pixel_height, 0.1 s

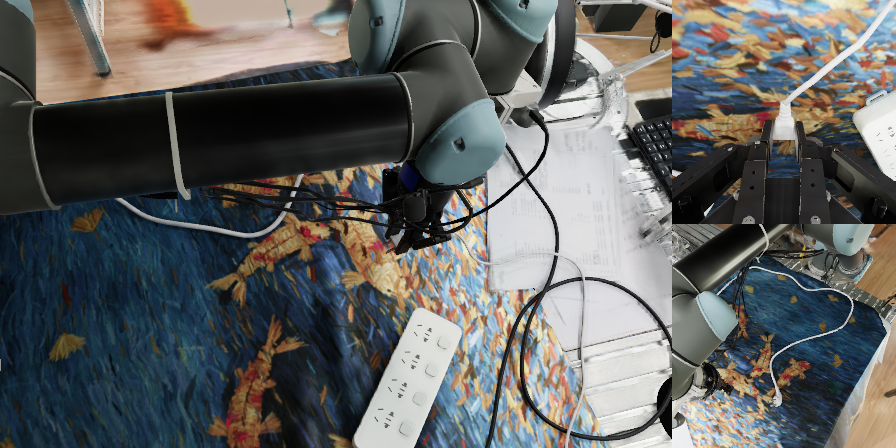R 149 760 364, -14 97 -21, 46 -12 -88, 24. Camera 809, 7 89 45, 100 -8 0

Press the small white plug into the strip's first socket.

R401246090498524462476
